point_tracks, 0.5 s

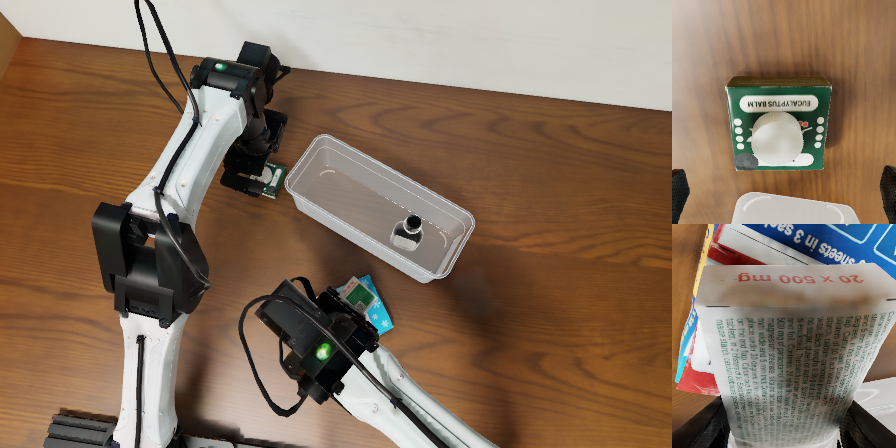R 10 146 683, 11 -4 99, -75 -66 6, 47. L -133 -108 781, 1 29 96, 33 -91 27, 89. Camera 777, 1 -33 -94
0: (333.9, 338.7, 0.564)
1: (358.3, 330.0, 0.681)
2: (326.4, 301.7, 0.685)
10: (249.2, 132.0, 0.666)
11: (273.6, 139.0, 0.795)
12: (251.2, 191.1, 0.766)

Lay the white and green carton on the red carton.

0: (335.4, 338.9, 0.559)
1: (357.0, 328.5, 0.678)
2: (328.0, 302.6, 0.680)
10: (256.3, 146.4, 0.724)
11: (276.7, 155.1, 0.855)
12: (255.4, 202.8, 0.819)
